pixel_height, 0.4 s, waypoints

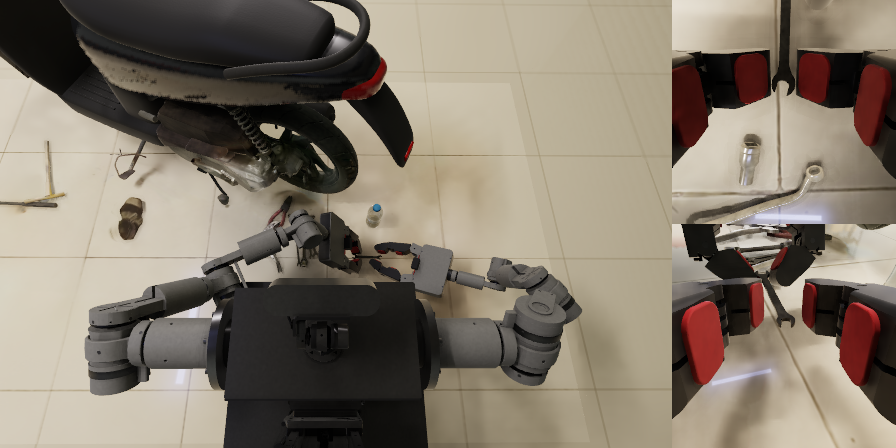R 174 1359 382, -86 36 35, 36 -4 93, 48. L 105 1386 386, 46 89 -2, -7 1 -100, 3. Camera 1425, 1 93 36, 100 -1 0

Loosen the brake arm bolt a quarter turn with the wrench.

R377257070499500501558 L358257039500501500497
